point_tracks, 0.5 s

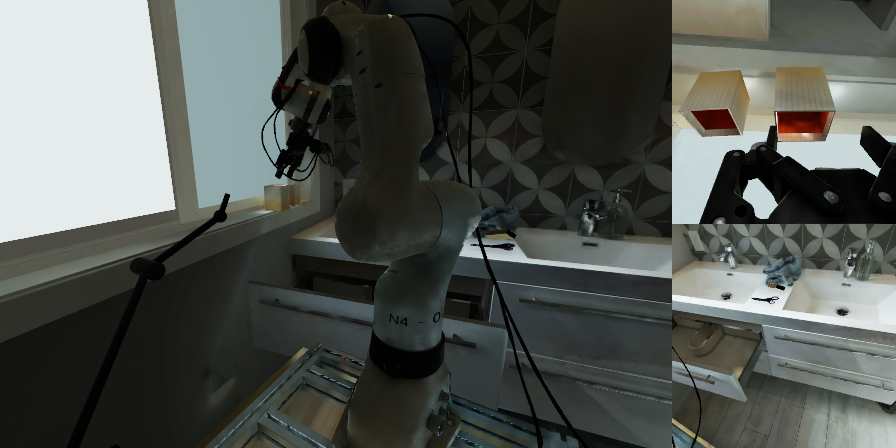R -193 -171 1070, -42 85 32, -30 20 -93, 83. Camera 324, -1 -97 -23
0: (295.9, 147.1, 1.031)
1: (289.8, 176.8, 1.118)
2: (276.6, 178.3, 1.021)

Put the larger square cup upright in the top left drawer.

0: (295.8, 150.4, 1.043)
1: (289.4, 178.9, 1.132)
2: (276.4, 181.2, 1.035)
